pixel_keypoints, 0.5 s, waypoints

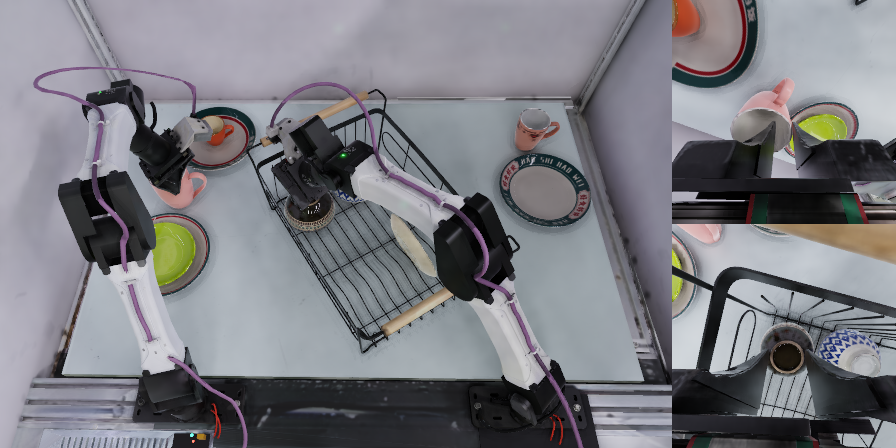R -66 -72 1038, -45 -1 89, 70 -63 34, 55. L -345 -86 1063, 35 35 87, 55 67 -49, 25. Camera 958, -2 -51 -86

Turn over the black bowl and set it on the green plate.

R498432457467449469479432456 L301401500345452498335429501
